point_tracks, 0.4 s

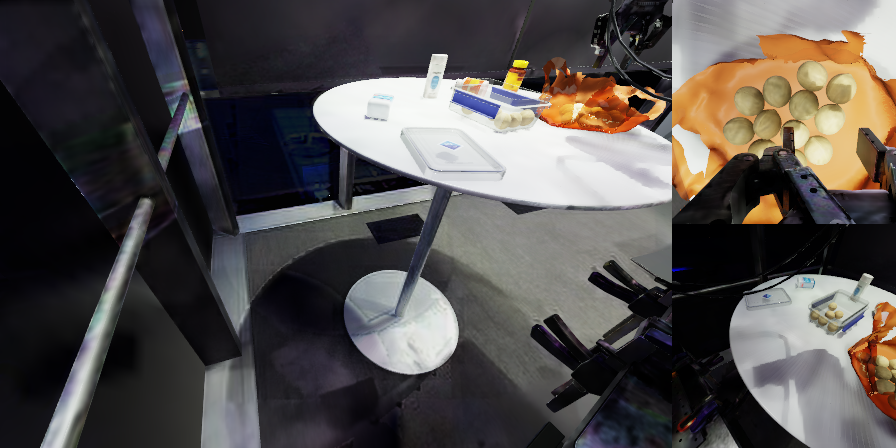R 656 -380 638, -6 85 53, -97 -17 16, 50. Camera 226, 4 -77 -64
0: (645.2, -0.4, 0.574)
1: (628.1, 65.6, 0.633)
2: (594.9, 63.5, 0.643)

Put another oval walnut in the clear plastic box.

0: (625.5, 25.3, 0.601)
1: (615.1, 86.2, 0.651)
2: (590.4, 84.4, 0.642)
